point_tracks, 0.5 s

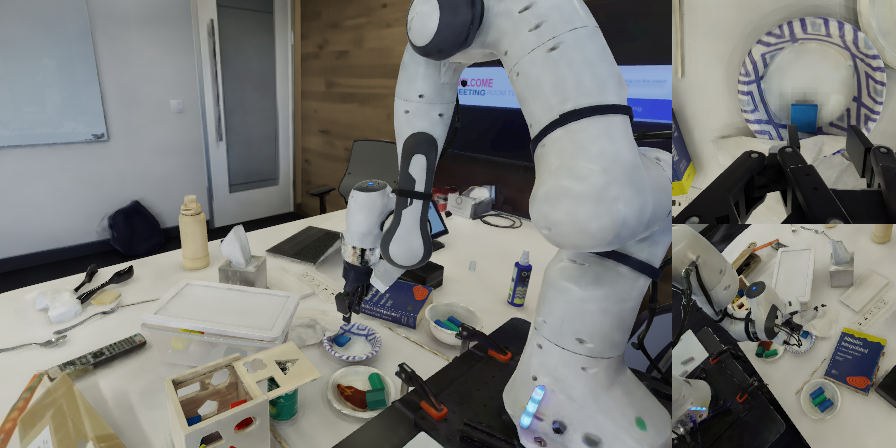R 39 223 967, -9 89 46, -57 33 -75, 40. Camera 653, 3 -94 -34
0: (357.3, 273.9, 0.912)
1: (358.3, 308.1, 0.989)
2: (345.2, 320.3, 0.944)

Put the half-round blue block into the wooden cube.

0: (357.3, 285.0, 0.937)
1: (355.8, 315.7, 1.018)
2: (344.9, 329.2, 0.971)
